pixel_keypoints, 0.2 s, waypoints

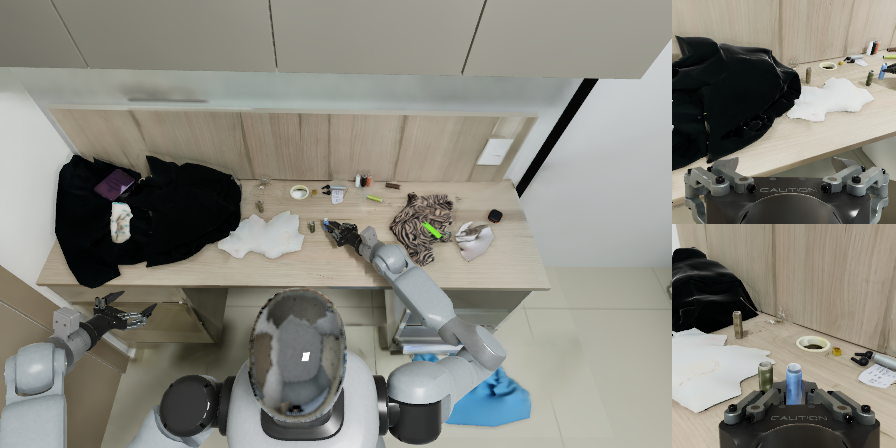R -30 0 1379, -65 -38 66, 72 -57 39, 17. L -524 197 1055, 26 -31 92, 94 30 -17, 101. Camera 1195, 2 -56 -83

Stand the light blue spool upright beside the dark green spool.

R515523506489505507494500504
